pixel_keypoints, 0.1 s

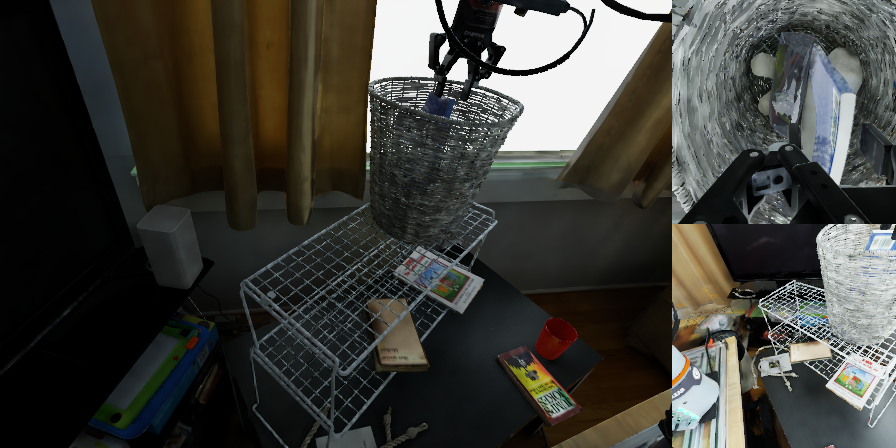R 219 -246 680, -16 85 50, -98 -6 -21, 50. Camera 871, 5 -79 -61

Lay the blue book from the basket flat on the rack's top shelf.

R631227516622334512591326513
